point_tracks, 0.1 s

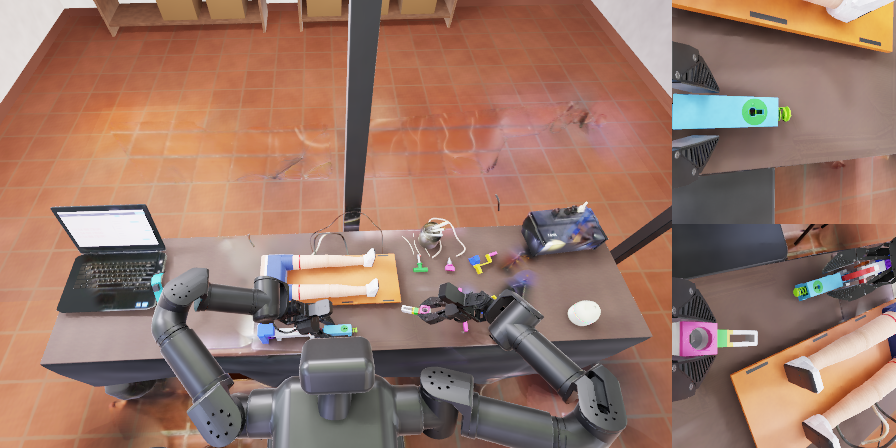R 294 294 1218, -54 30 79, 30 -81 51, 28. L -19 385 1305, 50 45 74, 6 84 -54, 42. Camera 1339, 0 -54 -84
0: (452.0, 307.5, 1.124)
1: (422.4, 318.3, 1.206)
2: (424.9, 305.0, 1.230)
10: (312.5, 322.8, 1.216)
11: (331.0, 339.7, 1.288)
12: (330.2, 322.4, 1.322)

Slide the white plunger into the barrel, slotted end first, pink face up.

0: (451.9, 307.5, 1.123)
1: (422.6, 316.8, 1.209)
2: (424.6, 306.5, 1.227)
10: (313.1, 322.9, 1.219)
11: (331.6, 339.5, 1.292)
12: (330.8, 322.5, 1.325)
